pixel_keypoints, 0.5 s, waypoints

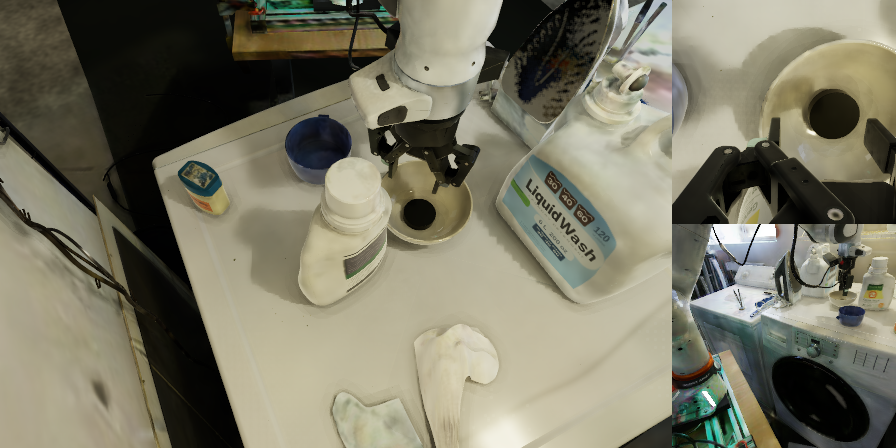R 112 -64 615, 5 47 88, 88 39 -26, 61. Camera 595, -1 -46 -89

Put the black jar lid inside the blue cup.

R609373494566436493615469499
